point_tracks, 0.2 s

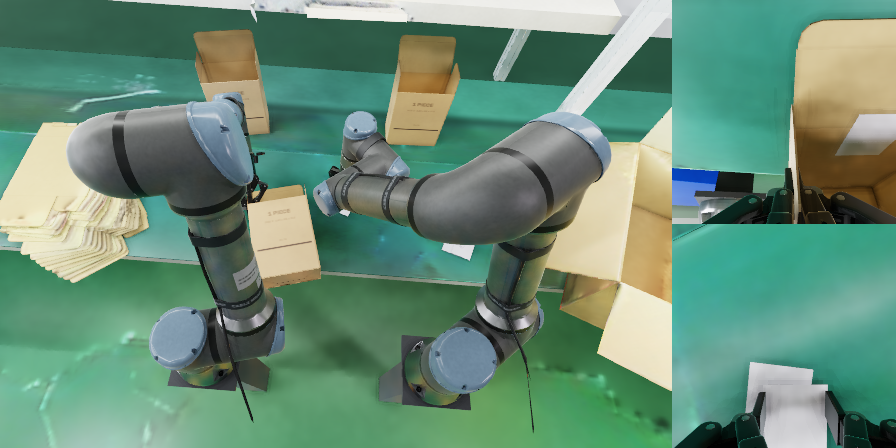R 42 -90 1117, -5 45 89, 89 42 -17, 52. L -244 -28 1033, 12 95 30, 98 -16 11, 3. Camera 955, 2 -47 -88
0: (353.1, 172.3, 1.010)
1: (339.2, 190.1, 1.123)
2: (360.2, 199.6, 1.111)
10: (241.9, 172.4, 0.997)
11: (254.3, 213.5, 1.035)
12: (246.2, 214.7, 1.032)

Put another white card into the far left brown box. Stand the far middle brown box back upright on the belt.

0: (354.5, 168.2, 0.990)
1: (341.8, 187.8, 1.102)
2: (360.4, 195.6, 1.092)
10: (242.9, 161.1, 0.960)
11: (254.9, 202.6, 1.012)
12: (247.6, 203.6, 1.010)
